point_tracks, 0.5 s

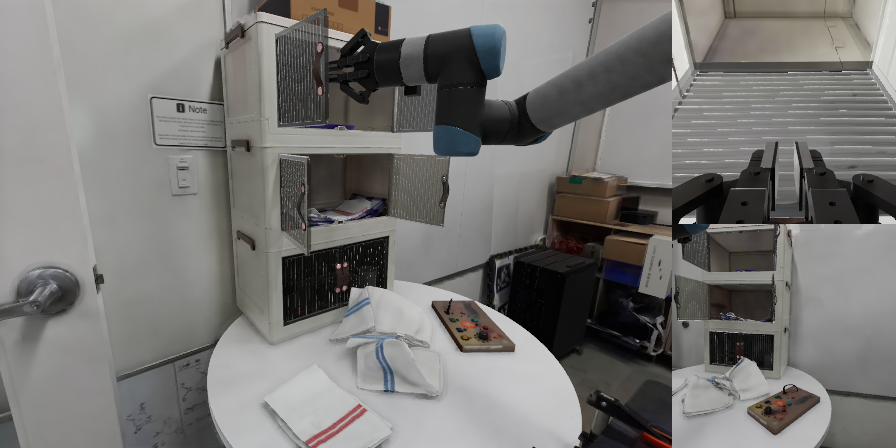R -7 -298 640, -84 -13 52, -1 97 23, 11. Camera 538, 1 -97 -23
0: (388.9, 64.9, 0.578)
1: (332.3, 64.0, 0.636)
2: (332.3, 80.8, 0.644)

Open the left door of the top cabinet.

0: (381.0, 62.4, 0.564)
1: (324.0, 59.1, 0.622)
2: (324.0, 81.3, 0.631)
